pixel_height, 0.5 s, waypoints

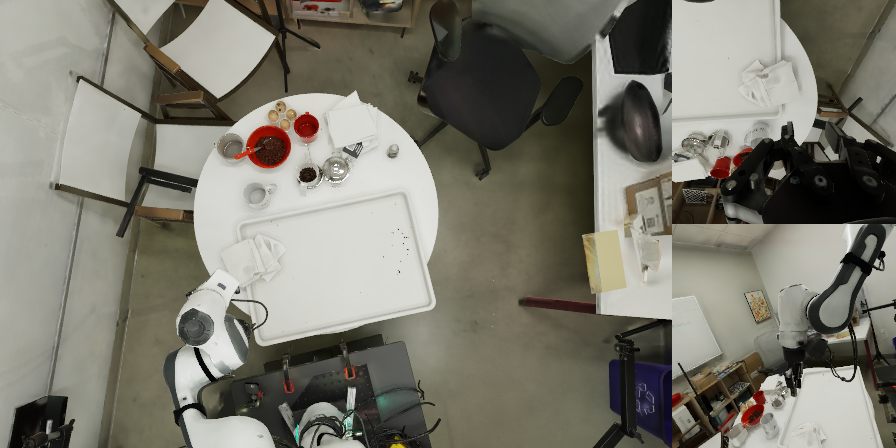R -323 1154 -1, -15 96 24, -98 -10 -18, 46. Camera 1506, 0 99 15, 100 0 0

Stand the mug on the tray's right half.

R234221219501491492501
